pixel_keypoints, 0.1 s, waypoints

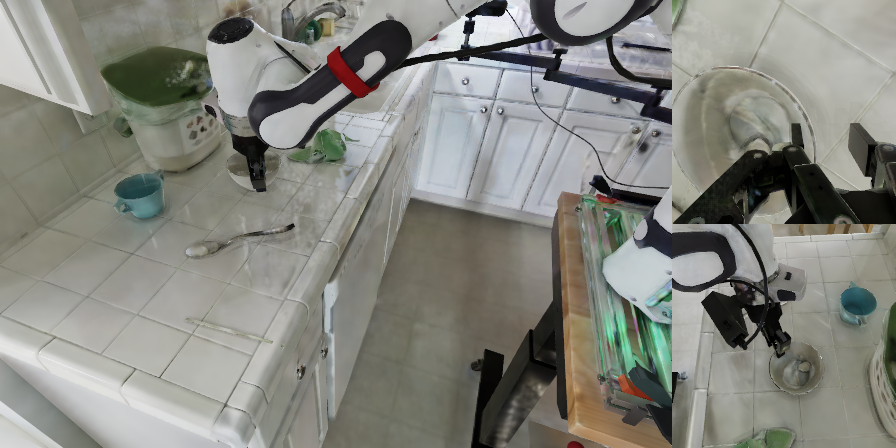R -169 -98 837, -4 53 84, 18 84 -52, 40. Camera 537, 0 -75 -66

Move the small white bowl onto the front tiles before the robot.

R412380512419419512421454509
